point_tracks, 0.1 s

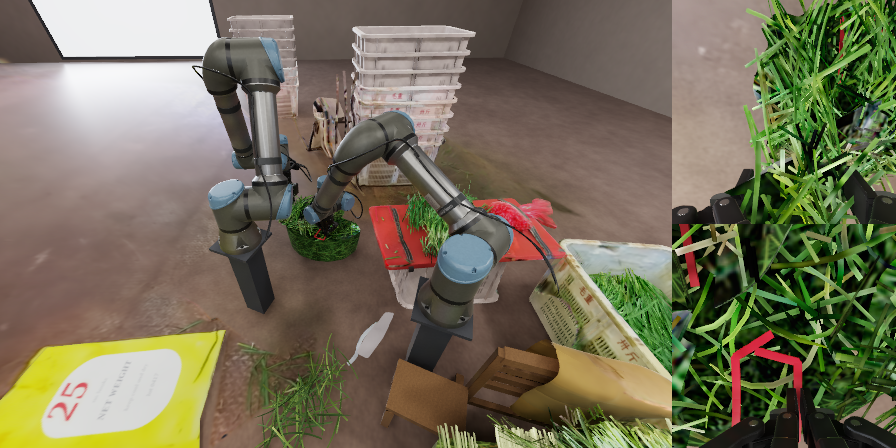R -49 49 1384, 1 76 65, 93 23 -28, 6. L -252 -132 1379, 1 76 65, 92 25 -31, 72. Camera 745, 0 -76 -65
0: (325.7, 215.4, 1.306)
1: (324.1, 233.0, 1.388)
2: (328.8, 234.3, 1.380)
10: (283.5, 177.7, 1.301)
11: (294.5, 200.2, 1.365)
12: (279.0, 196.2, 1.393)

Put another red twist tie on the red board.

0: (325.3, 206.2, 1.270)
1: (324.3, 225.0, 1.351)
2: (328.0, 225.9, 1.345)
10: (283.5, 177.7, 1.301)
11: (291.1, 199.3, 1.371)
12: (282.3, 197.0, 1.387)
